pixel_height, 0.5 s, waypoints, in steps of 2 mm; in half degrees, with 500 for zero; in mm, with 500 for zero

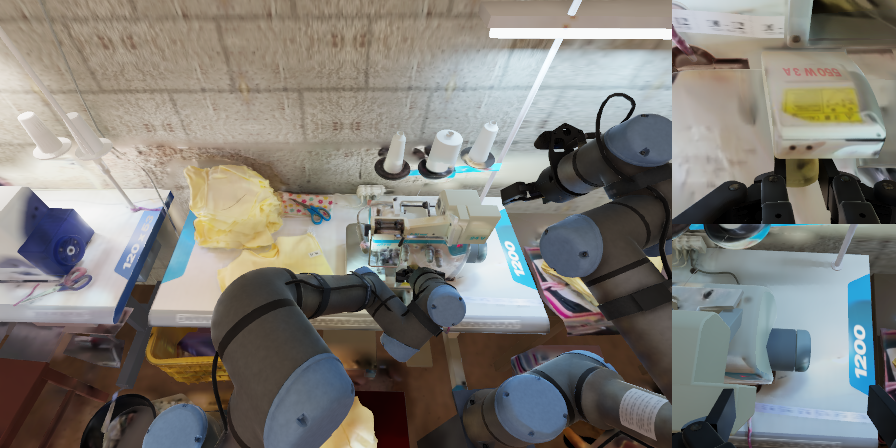R 422 562 520, -2 89 46, 100 -1 5, 87. L 225 854 514, 1 71 71, -100 0 1, 23. Camera 1725, 0 78 63, 100 0 0

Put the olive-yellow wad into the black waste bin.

L415270445514500500477
